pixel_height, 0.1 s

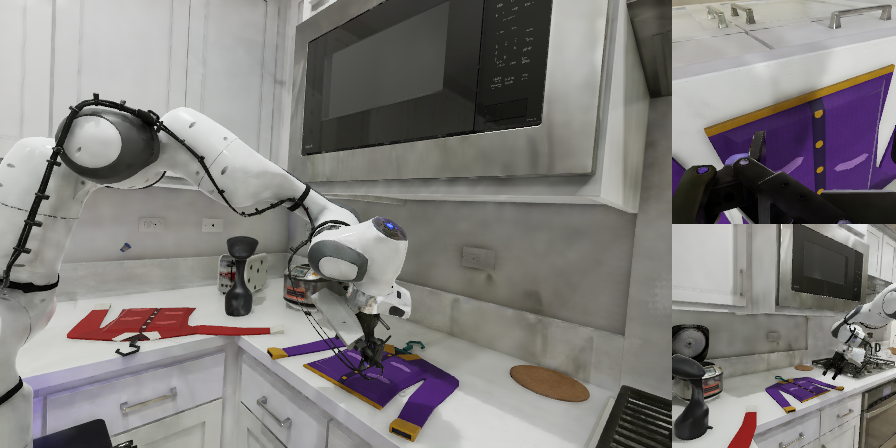R 53 325 741, -14 88 45, -58 -44 68, 87. Camera 440, 0 4 100, 100 -7 0

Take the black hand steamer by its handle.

R333341126511512512499
